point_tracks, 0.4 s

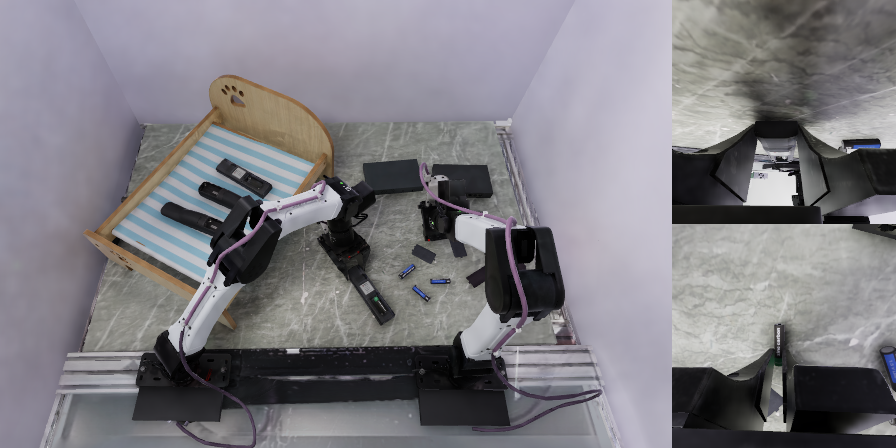R 244 20 1079, -12 -7 99, 98 -16 10, 9. L 43 115 1024, 11 66 74, 86 -44 27, 41. Camera 958, 2 -50 -86
0: (445.2, 235.7, 0.961)
1: (422.6, 232.3, 1.078)
2: (433.2, 230.5, 1.081)
10: (348.7, 239.3, 0.935)
11: (363.2, 263.8, 1.032)
12: (342.7, 275.3, 1.016)

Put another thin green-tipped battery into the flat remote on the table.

0: (442.2, 236.7, 0.902)
1: (419.2, 236.1, 1.019)
2: (426.7, 234.6, 1.022)
10: (348.7, 239.4, 0.935)
11: (356.3, 267.7, 1.027)
12: (349.6, 271.4, 1.021)
